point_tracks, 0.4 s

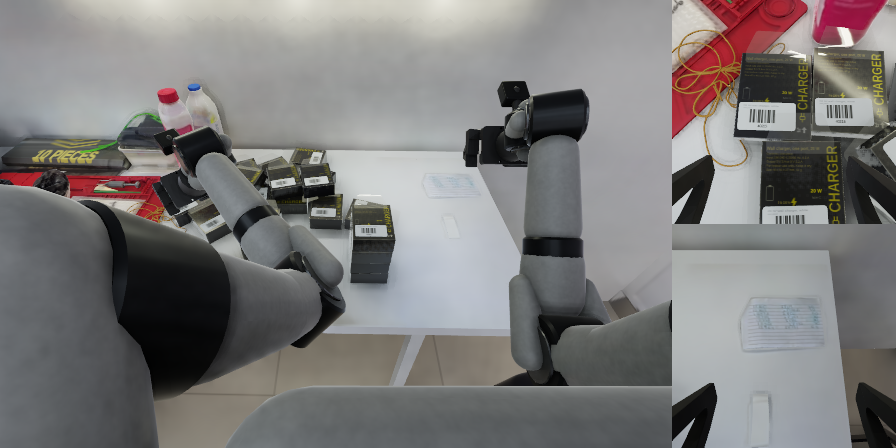R 306 -139 664, 2 -3 100, 100 1 -2, 90. L -309 -63 711, -44 19 88, 75 -47 47, 84. Base. Camera 562, 0 -70 -72
0: (521.8, 141.1, 0.544)
1: (461.6, 154.3, 0.665)
2: (516.8, 154.6, 0.663)
10: (195.7, 177.0, 0.605)
11: (214.4, 184.4, 0.736)
12: (168.0, 205.3, 0.686)
base: (0.000, 0.000, 0.000)

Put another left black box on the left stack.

0: (522.0, 141.0, 0.544)
1: (461.7, 154.2, 0.664)
2: (517.0, 154.5, 0.663)
10: (195.8, 176.9, 0.605)
11: (214.5, 184.3, 0.736)
12: (167.8, 205.3, 0.686)
base: (0.007, -0.011, 0.000)
